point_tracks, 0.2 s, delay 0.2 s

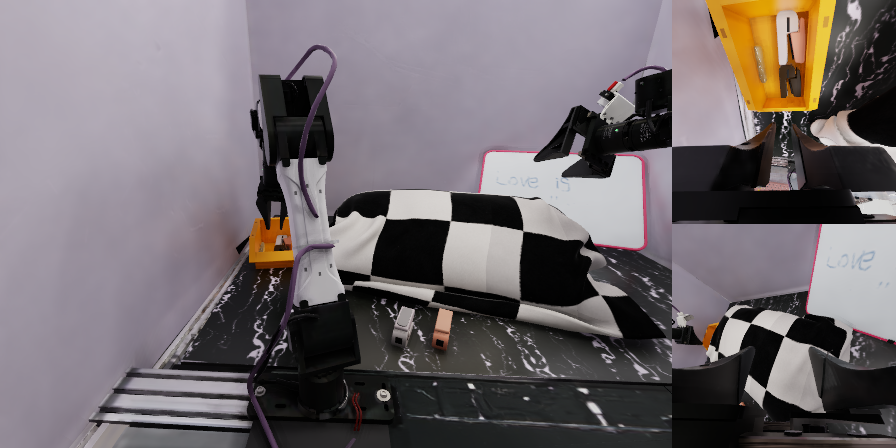R 491 -136 708, -31 -5 95, 90 32 31, 86. L -148 -5 776, -9 83 54, 99 5 8, 24. Camera 406, 1 -93 -37
0: (618.6, 154.5, 0.594)
1: (539.8, 153.5, 0.691)
2: (572.5, 171.6, 0.724)
10: (274.7, 176.8, 0.711)
11: (284.5, 222.3, 0.778)
12: (266.3, 221.3, 0.774)

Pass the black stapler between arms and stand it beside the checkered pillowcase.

10: (272.4, 179.2, 0.727)
11: (283.5, 224.5, 0.789)
12: (265.5, 224.2, 0.785)
